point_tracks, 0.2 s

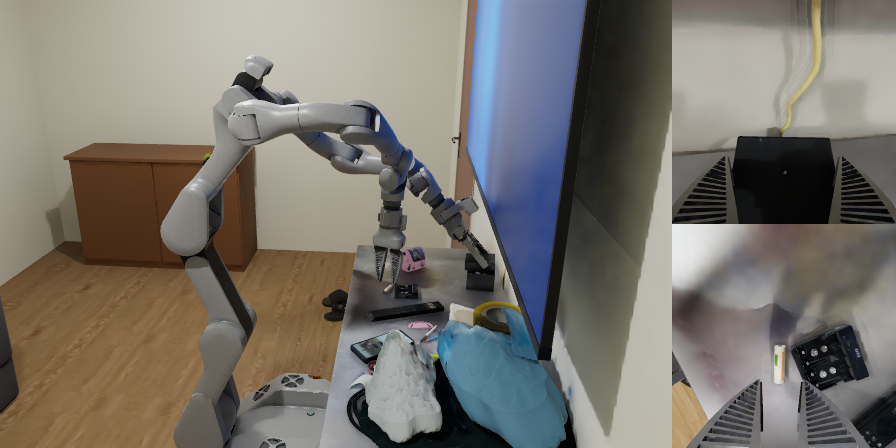R 166 178 1942, -4 96 28, 88 16 -44, 40. L 495 116 1996, 64 77 4, -24 25 -94, 110. Base. Camera 887, 0 -94 -34
0: (389.5, 243.6, 1.908)
1: (378.8, 276.9, 1.955)
2: (395.7, 280.7, 1.928)
10: (461.9, 231.2, 1.991)
11: (484.3, 265.0, 1.935)
12: (484.7, 253.1, 2.057)
base: (0.000, 0.000, 0.000)

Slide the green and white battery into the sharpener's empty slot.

0: (389.5, 243.7, 1.908)
1: (378.9, 276.9, 1.955)
2: (395.7, 280.7, 1.928)
10: (461.9, 231.8, 1.991)
11: (484.2, 265.4, 1.938)
12: (484.7, 253.9, 2.055)
